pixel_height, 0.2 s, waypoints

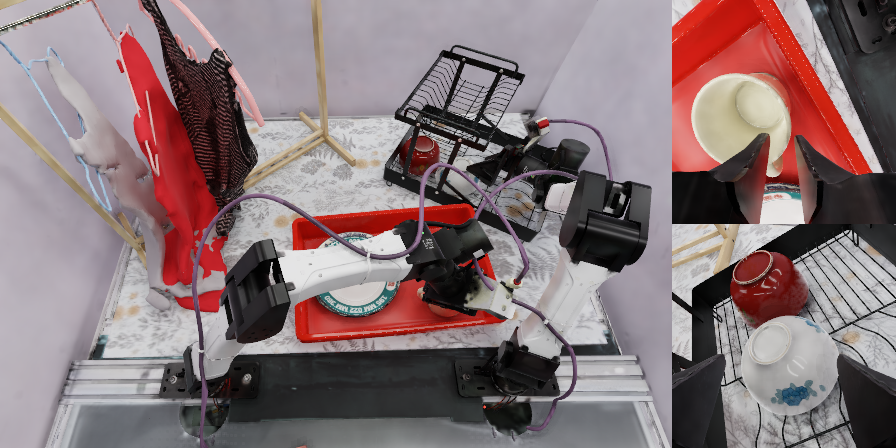R 348 746 626, -69 15 71, 70 38 61, 91. L 210 733 260, 53 83 -15, -45 12 -89, 22. Camera 850, -2 86 52, 100 3 0

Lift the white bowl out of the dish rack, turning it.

R482162104500500500499 L444297163499500498501
